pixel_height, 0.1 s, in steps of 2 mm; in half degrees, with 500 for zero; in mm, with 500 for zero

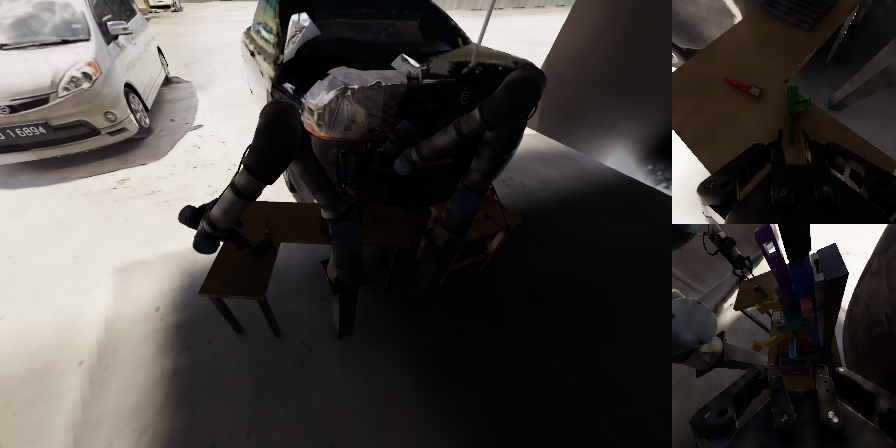R 134 708 983, -60 76 -25, 3 33 95, 42. L -406 861 718, 40 87 30, 59 1 -81, 29. Camera 1448, 0 71 70, 100 0 0

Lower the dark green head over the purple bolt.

R364181370500500500501 L250245287500500500501
